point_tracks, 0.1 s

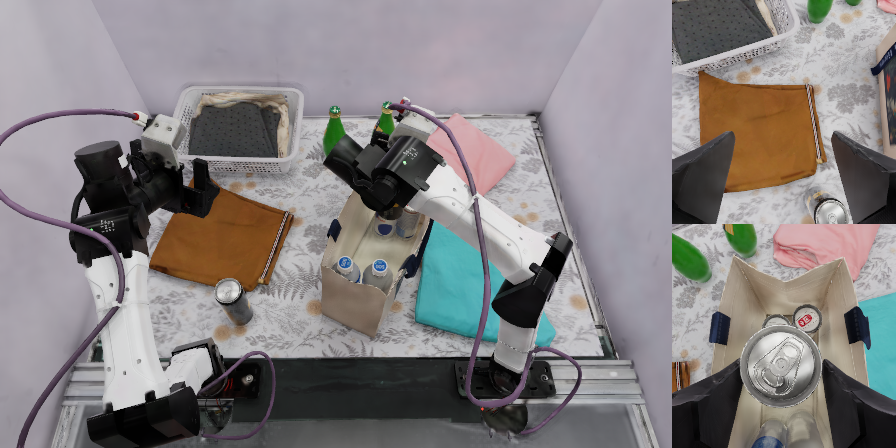R 117 -91 826, 33 -39 86, 91 37 -18, 57. L -254 -77 786, 34 -49 80, 93 30 -21, 80. Camera 971, -1 -52 -86
0: (382.8, 197.6, 0.723)
1: (378.7, 168.8, 0.833)
2: (416.9, 183.2, 0.819)
10: (149.6, 212.6, 0.689)
11: (219.2, 189.0, 0.775)
12: (171.3, 173.6, 0.796)

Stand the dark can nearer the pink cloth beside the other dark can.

0: (390.4, 189.2, 0.653)
1: (383.3, 158.6, 0.757)
2: (404.6, 161.8, 0.754)
10: (149.6, 212.5, 0.689)
11: (219.3, 189.0, 0.775)
12: (171.2, 173.6, 0.796)
